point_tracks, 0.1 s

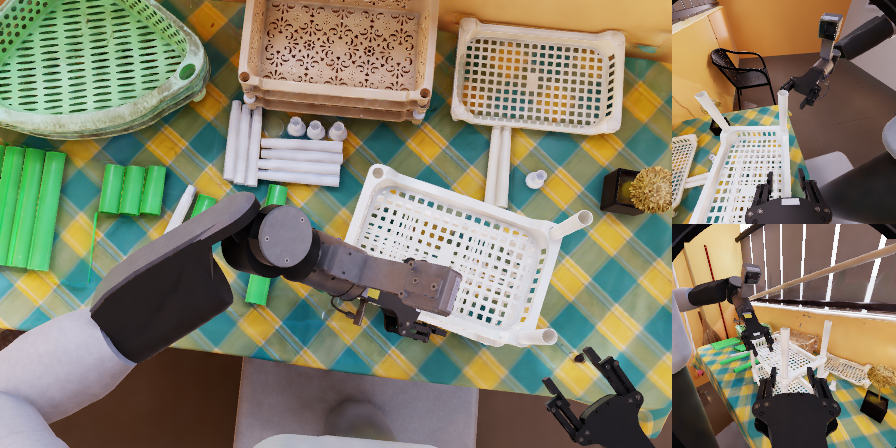R 270 170 814, -58 -80 15, 82 -57 9, 51. L 123 102 854, 73 34 59, -31 94 -15, 42. Camera 1079, 0 -16 -99
0: (641.4, 464.1, 0.796)
1: (549.2, 392.2, 0.810)
2: (598.1, 355.6, 0.817)
10: (368.6, 280.5, 0.783)
11: (432.0, 334.7, 0.850)
12: (447.0, 284.6, 0.859)

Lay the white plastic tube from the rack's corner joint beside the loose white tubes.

0: (638.9, 465.8, 0.797)
1: (546.8, 394.6, 0.811)
2: (594.9, 358.0, 0.817)
10: (372.9, 280.6, 0.784)
11: (435.0, 335.0, 0.851)
12: (450.6, 285.7, 0.860)
